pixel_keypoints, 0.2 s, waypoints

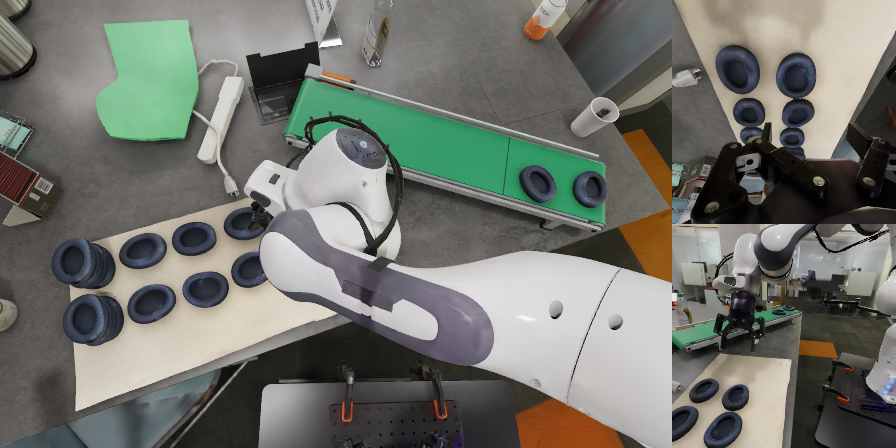R -148 51 664, -52 41 75, 33 90 -27, 88. Camera 818, 9 -32 -94

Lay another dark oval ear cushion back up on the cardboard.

R495460561461458559465535548
